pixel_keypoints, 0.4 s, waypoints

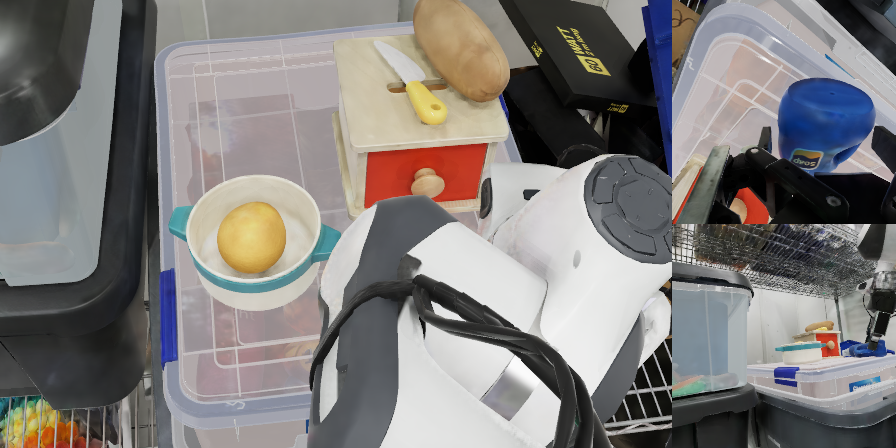R 104 97 848, -19 31 93, -71 61 -35, 88. Camera 1009, 0 -61 -79

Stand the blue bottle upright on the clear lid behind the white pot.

R610508517649583493572693489
